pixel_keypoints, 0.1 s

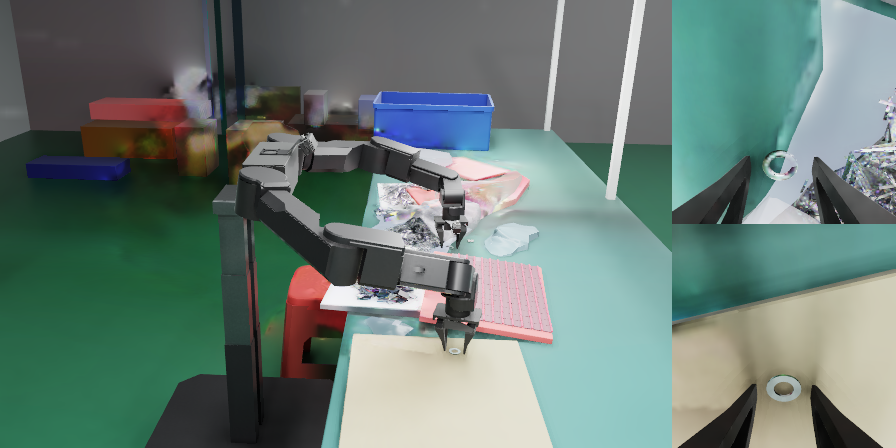R 272 281 1504, 0 94 34, 95 12 -31, 41. L 370 68 2142, 1 95 33, -100 1 -1, 47. Base. Camera 811, 0 -94 -34

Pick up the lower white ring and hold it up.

R622613500603680501632686499 L615481501603532501621533501 B500500500
